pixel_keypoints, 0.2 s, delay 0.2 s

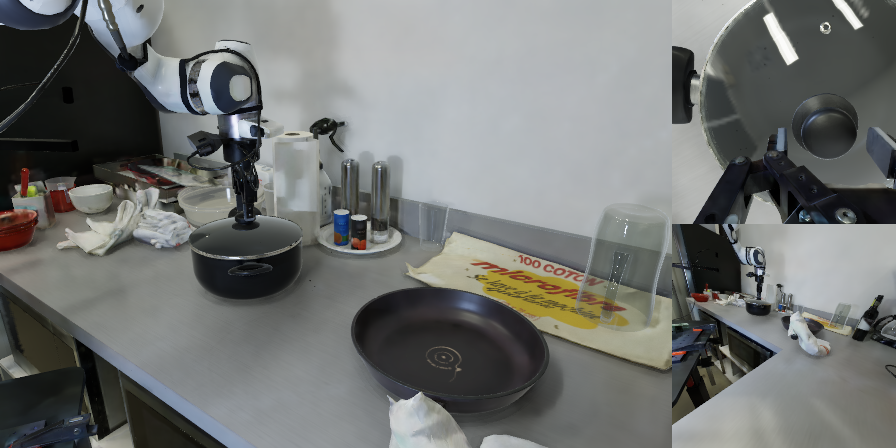R -196 -24 1018, -1 94 34, -40 -31 86, 68. Camera 499, 0 -94 -35

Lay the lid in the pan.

R406409501414498506406482500
